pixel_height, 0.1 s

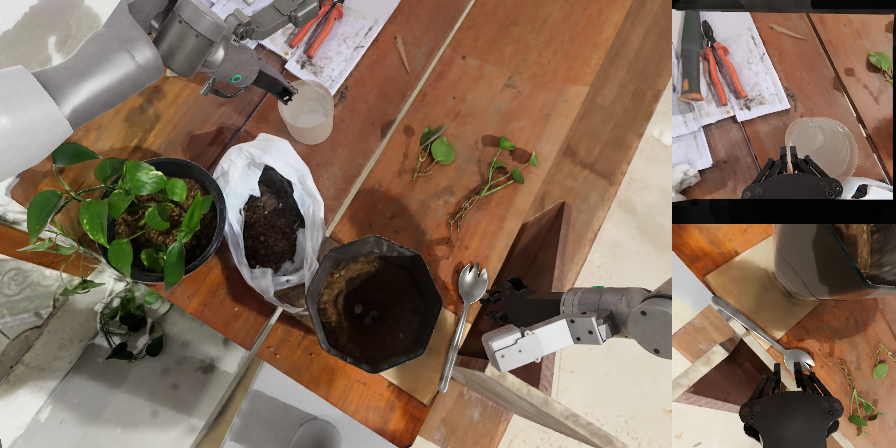R 232 682 73, -44 89 13, -36 -31 88, 19. L -80 653 438, 38 87 31, 64 -1 -77, 5. Camera 751, 0 96 29, 100 0 0

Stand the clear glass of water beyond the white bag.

R486308070496468485499 L292088098501500499495
